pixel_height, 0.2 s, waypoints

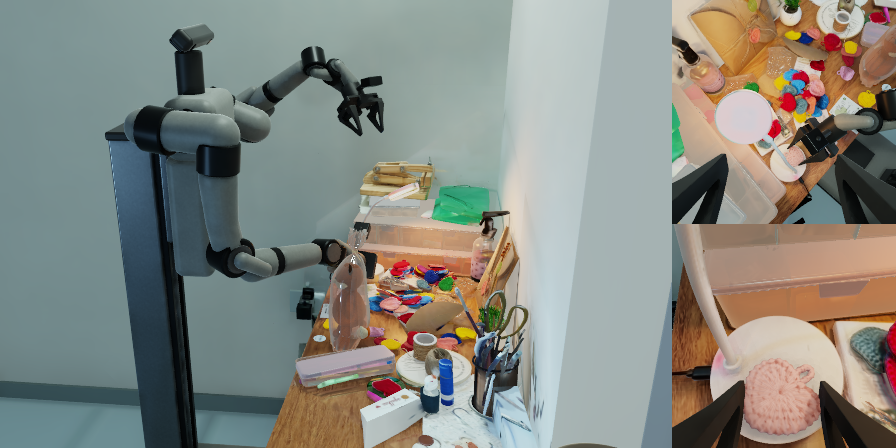R 80 755 1718, 31 50 81, 93 0 -36, 46. L 90 380 1763, 39 73 -56, -82 0 -57, 67. Camera 794, 0 34 94, 100 0 0

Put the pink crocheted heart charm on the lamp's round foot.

R365267039500500500514 L370130414500499499501
